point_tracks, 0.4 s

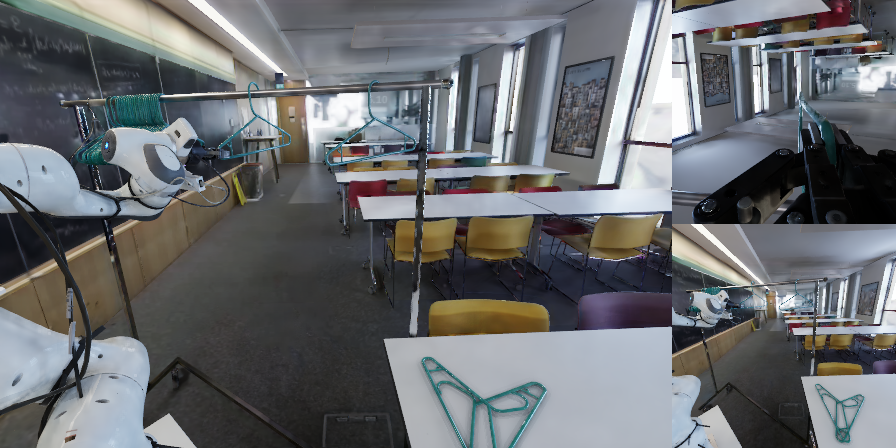R -344 -214 1011, 44 -13 89, -90 -13 42, 9. Camera 772, -3 -95 -31
0: (192.1, 151.7, 0.904)
1: (227.9, 154.5, 1.005)
2: (220.8, 154.1, 1.017)

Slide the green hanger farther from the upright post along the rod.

0: (194.9, 158.0, 0.906)
1: (225.3, 160.3, 1.016)
2: (219.8, 159.9, 1.022)
